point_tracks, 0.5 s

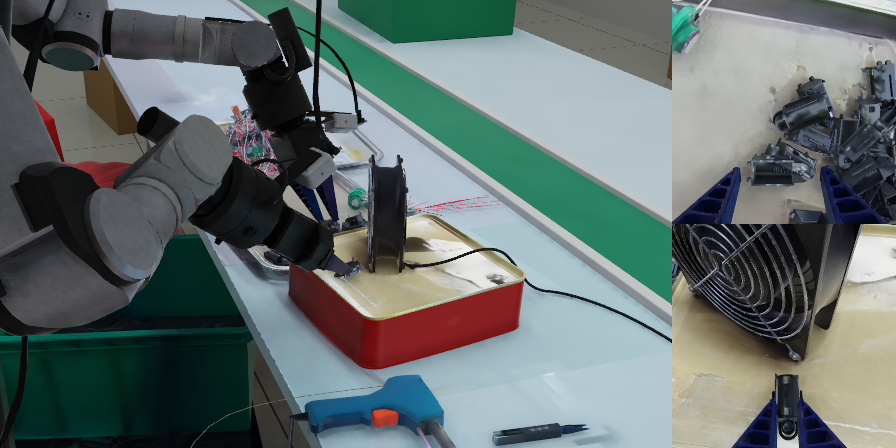R 9 53 1184, 65 33 69, 61 32 -73, 14. L -13 -13 1454, 43 89 17, 44 -4 -90, 50. Camera 603, 0 -91 -41
0: (276.4, 235.7, 1.101)
1: (334.6, 261.7, 1.196)
2: (351.3, 271.2, 1.172)
10: (293.1, 145.5, 1.434)
11: (337.5, 214.7, 1.423)
12: (317.7, 216.9, 1.486)

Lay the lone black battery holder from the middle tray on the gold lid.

0: (275.5, 242.3, 1.105)
1: (336.7, 269.6, 1.195)
2: (346.5, 275.3, 1.181)
10: (293.8, 145.6, 1.434)
11: (338.3, 214.7, 1.423)
12: (318.7, 216.8, 1.486)
